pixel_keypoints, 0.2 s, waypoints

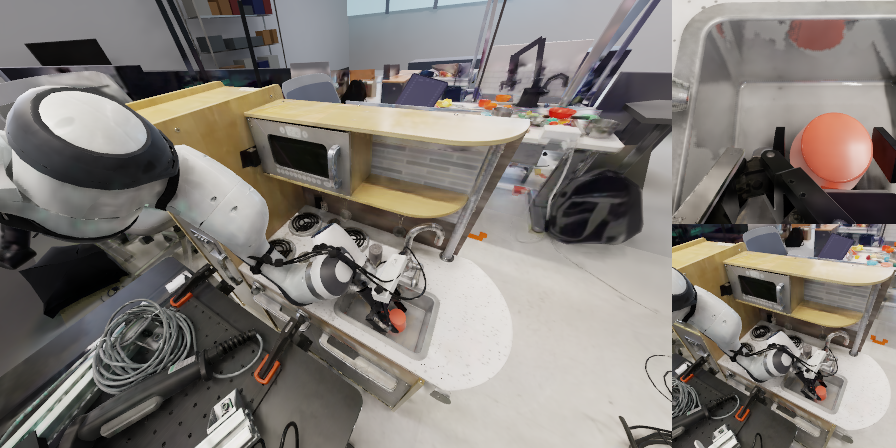R 179 270 599, 63 75 22, -51 61 -60, 65. Camera 574, -7 -73 -68

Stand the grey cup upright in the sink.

R537597493568618498557662488
